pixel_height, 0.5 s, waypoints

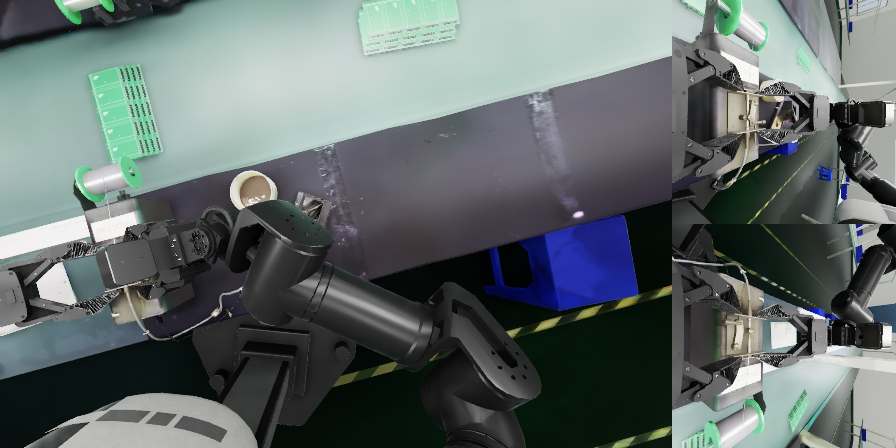R -348 558 -82, -83 51 -23, -27 0 96, 64. L -383 561 -92, 89 40 23, 25 0 -97, 64. Camera 707, -1 100 -2, 100 1 0

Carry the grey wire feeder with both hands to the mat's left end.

R138266135501499500460 L120268134502500500459
